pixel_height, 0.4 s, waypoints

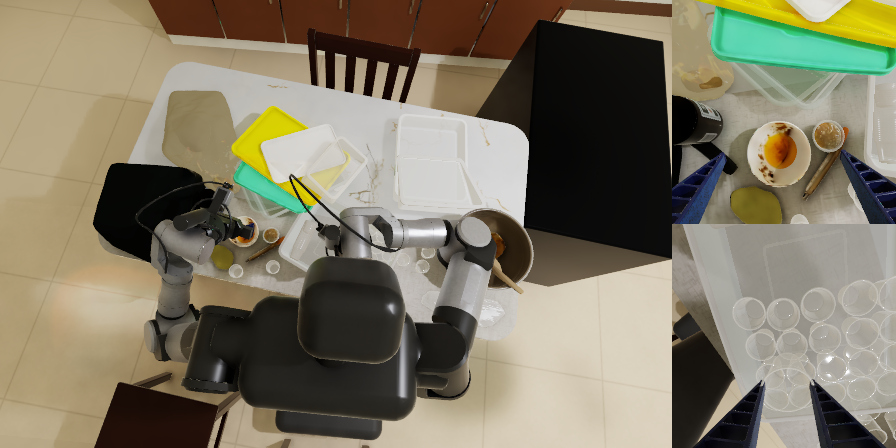R 54 1062 214, -5 100 2, 63 1 78, 41. L -291 1030 336, 19 84 51, 94 0 -35, 103. Camera 1201, 1 95 30, 100 -1 0

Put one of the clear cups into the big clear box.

R325251114501509499497
